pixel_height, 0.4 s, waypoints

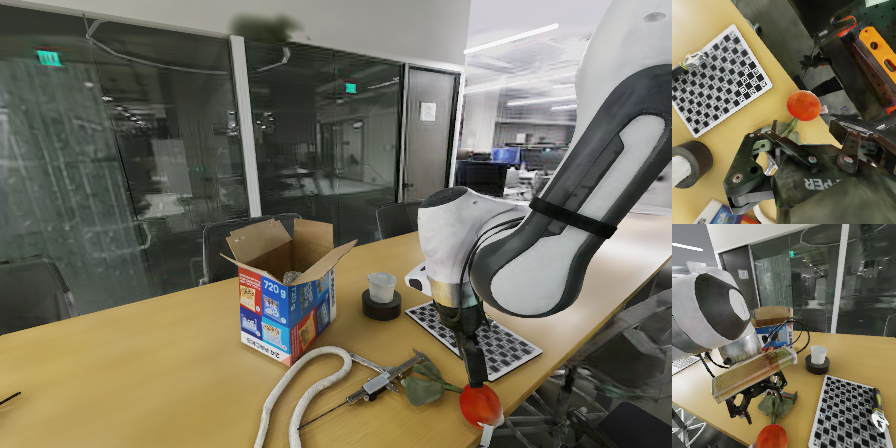R 241 415 415, 26 96 5, -13 9 -99, 88. Camera 531, -1 29 96, 100 3 0

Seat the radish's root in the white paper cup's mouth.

R473366124491486495500
